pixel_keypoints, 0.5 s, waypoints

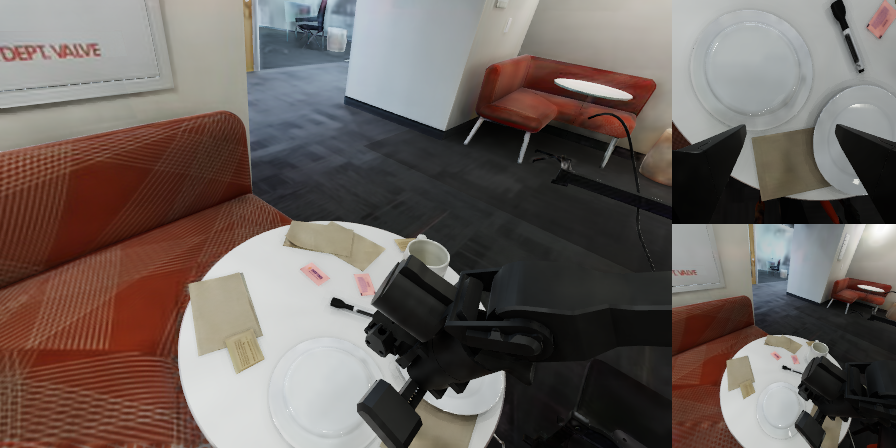R 87 212 449, -27 56 78, 67 -47 57, 84. Camera 522, 11 -79 -60

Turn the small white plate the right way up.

R519713542499844465509718520
